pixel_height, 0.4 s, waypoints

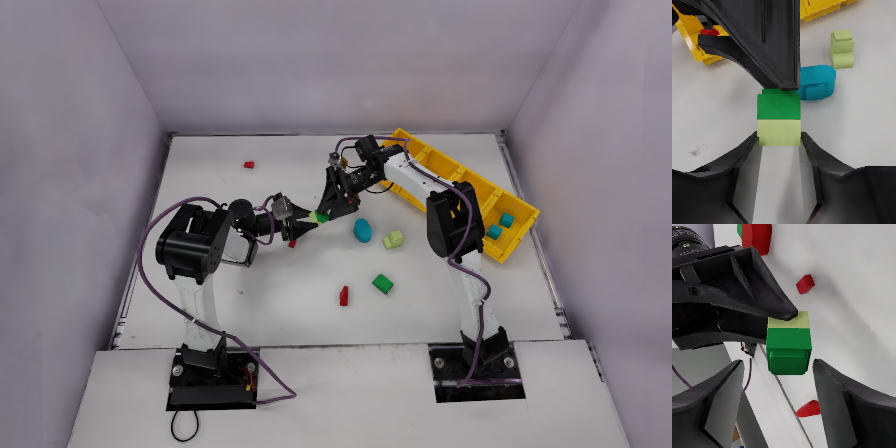R -16 825 534, -85 49 -21, 44 87 23, 54. L -55 846 523, 96 2 30, 29 11 -95, 31. Camera 931, 1 86 51, 100 -1 0

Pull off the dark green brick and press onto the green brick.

R323214093500502498500 L312219085500500500469
